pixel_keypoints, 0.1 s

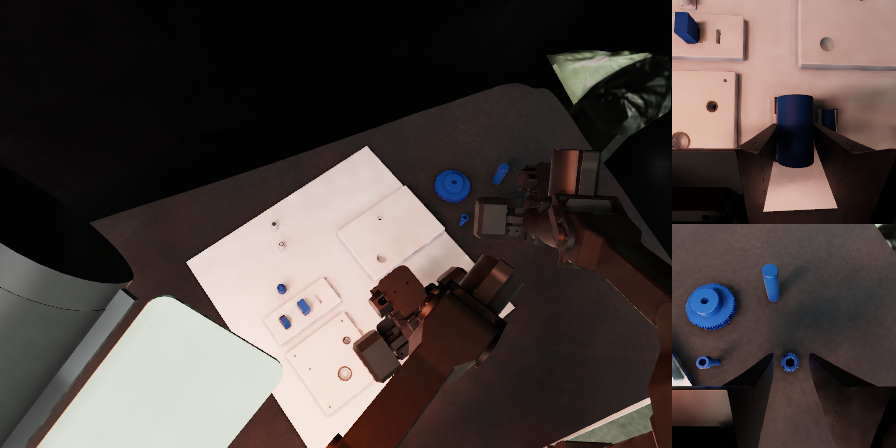R 305 -14 806, 3 -12 99, 100 4 -2, 32. L 100 139 738, -18 5 98, 80 -57 18, 29. Camera 778, -1 -42 -91

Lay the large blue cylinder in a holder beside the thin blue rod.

R715501500670487500699489500 L595657505577625504555651505
